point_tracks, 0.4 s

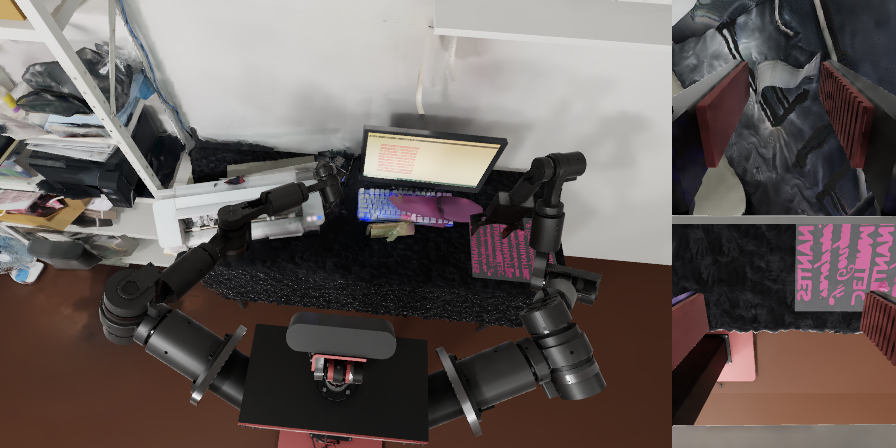R 471 33 1277, -3 45 89, 100 9 -2, 86. L 4 -202 1566, 11 -13 99, 86 51 -3, 43. Camera 1352, 2 -46 -89
0: (502.1, 216.6, 1.170)
1: (470.2, 232.9, 1.278)
2: (504.2, 236.1, 1.276)
10: (333.6, 171.1, 1.448)
11: (344.1, 175.3, 1.565)
12: (330.1, 166.9, 1.567)

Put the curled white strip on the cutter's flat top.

10: (333.2, 171.0, 1.451)
11: (343.9, 175.0, 1.568)
12: (329.6, 166.4, 1.569)
